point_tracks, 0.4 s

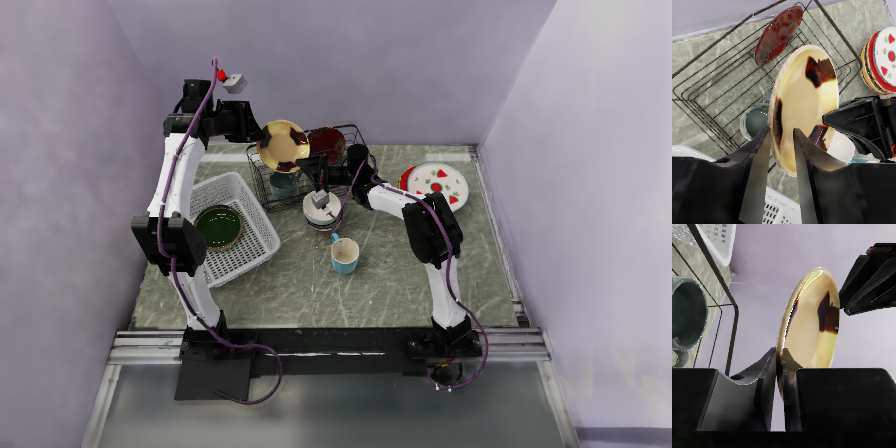R -107 -172 963, -100 -3 9, -6 -44 -89, 7. L -211 -245 904, 54 -30 78, 84 18 -51, 24. Camera 969, 1 -51 -86
0: (340.5, 165.5, 0.953)
1: (300.0, 167.5, 0.975)
2: (298.5, 161.9, 0.952)
10: (222.7, 138.2, 0.810)
11: (264.3, 134.3, 0.893)
12: (252.8, 133.6, 0.915)

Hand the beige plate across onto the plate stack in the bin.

0: (340.5, 164.4, 0.948)
1: (299.6, 165.3, 0.967)
2: (298.5, 161.2, 0.949)
10: (204.0, 132.2, 0.764)
11: (249.8, 129.4, 0.847)
12: (238.0, 129.0, 0.870)
